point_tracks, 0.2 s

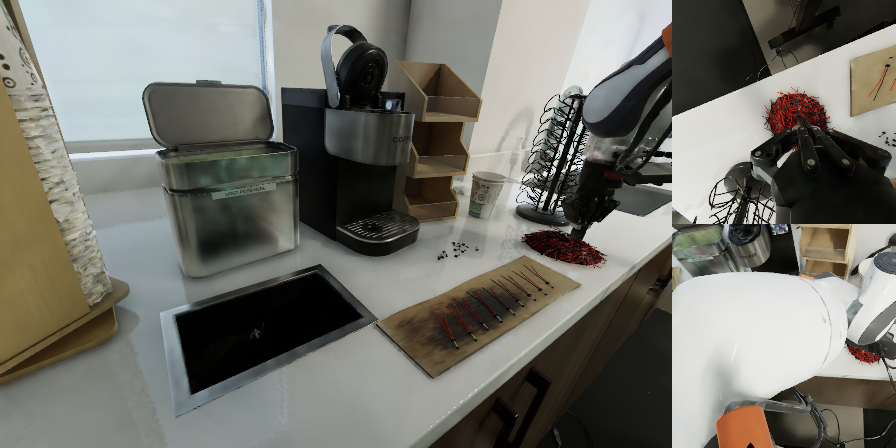R 544 22 664, -3 91 42, -98 5 -19, 5. Camera 331, 4 -91 -42
0: (599.2, 182.2, 0.614)
1: (582.0, 233.5, 0.666)
2: (573.0, 234.1, 0.662)

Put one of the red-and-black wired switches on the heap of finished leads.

0: (600.4, 181.3, 0.611)
1: (582.0, 232.9, 0.663)
2: (574.6, 233.3, 0.659)
